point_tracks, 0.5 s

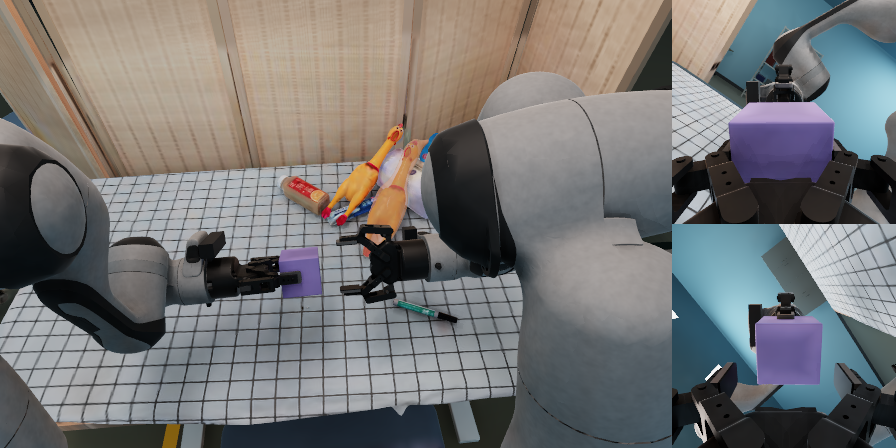R 10 79 763, -100 9 -3, 8 97 23, 85. L -75 86 763, 100 -10 3, 5 23 -97, 66. Camera 826, -3 -66 -75
0: (405.7, 260.5, 0.766)
1: (339.4, 239.2, 0.751)
2: (343.7, 292.8, 0.775)
10: (230.9, 276.8, 0.760)
11: (294.5, 278.6, 0.721)
12: (296.7, 263.0, 0.805)

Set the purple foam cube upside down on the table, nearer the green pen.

0: (391.0, 264.0, 0.767)
1: (324.4, 242.7, 0.752)
2: (329.2, 296.1, 0.776)
10: (230.6, 276.5, 0.760)
11: (294.9, 274.5, 0.741)
12: (296.0, 266.3, 0.786)
